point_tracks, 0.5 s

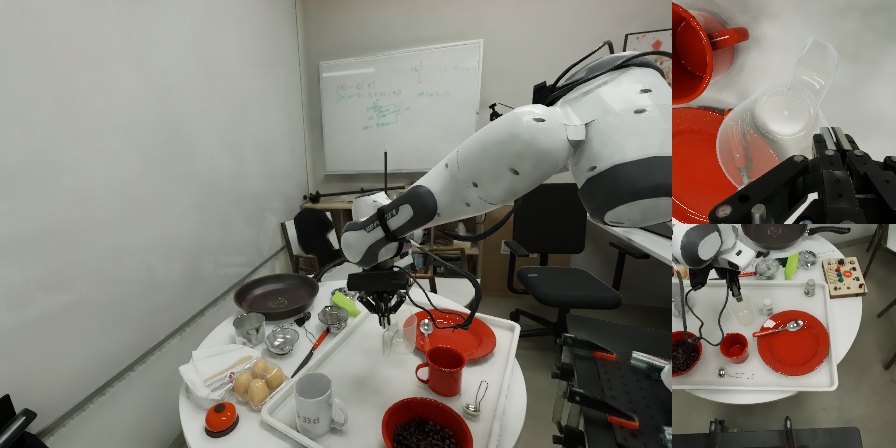R 128 256 843, 16 95 25, -95 8 29, 4. Camera 595, -5 -97 -26
0: (379.7, 280.6, 0.813)
1: (390.1, 322.7, 0.840)
2: (380.7, 322.7, 0.847)

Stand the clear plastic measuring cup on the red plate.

0: (421.5, 255.6, 0.887)
1: (428.7, 295.8, 0.911)
2: (421.4, 295.8, 0.917)
